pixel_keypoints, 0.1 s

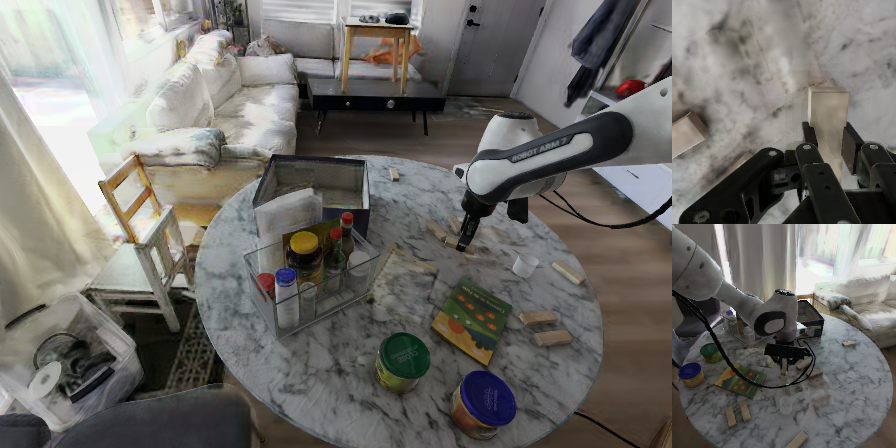R 330 53 853, -5 77 63, -43 55 -71, 24. Camera 609, 6 -77 -63

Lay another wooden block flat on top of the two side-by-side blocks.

R642473491627526482627532501
